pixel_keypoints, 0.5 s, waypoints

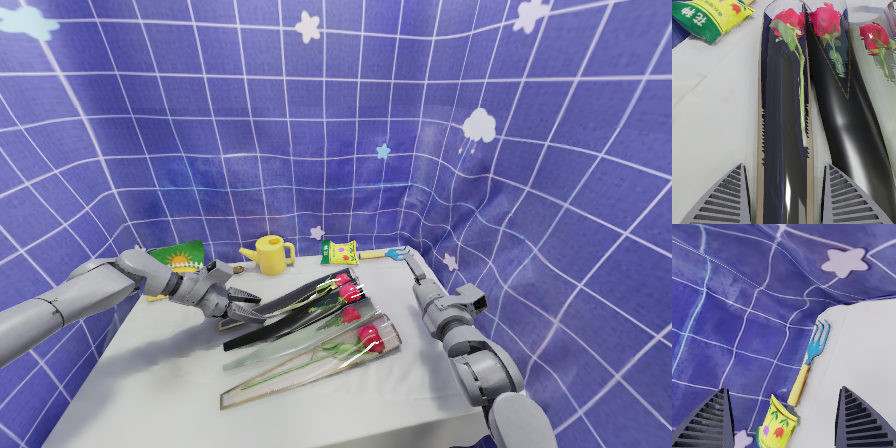R 220 139 707, -5 -28 96, 37 89 28, 96. L -232 257 741, 64 46 62, 43 46 -78, 70. Base. Camera 619, 0 -86 -51

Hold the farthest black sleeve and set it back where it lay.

R593607500570547500582597500 L388612503426643508422614498 B500500500
